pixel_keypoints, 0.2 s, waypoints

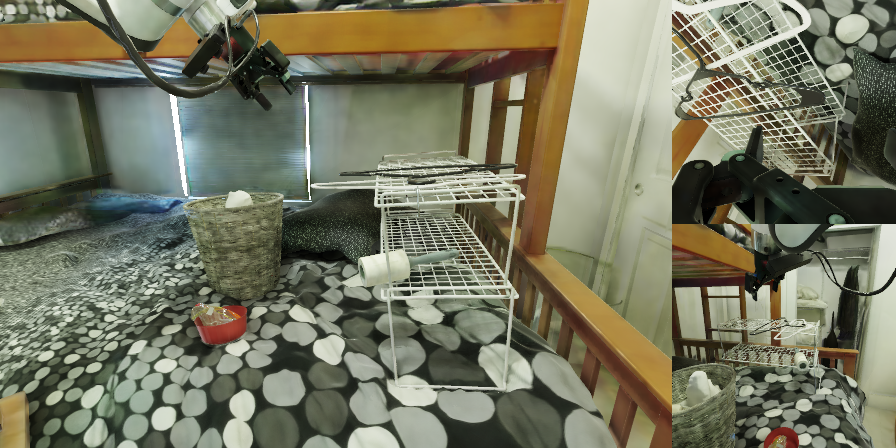R -117 -264 782, 61 67 42, -68 15 72, 89. Camera 505, 0 -95 -30

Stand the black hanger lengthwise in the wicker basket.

R407248503
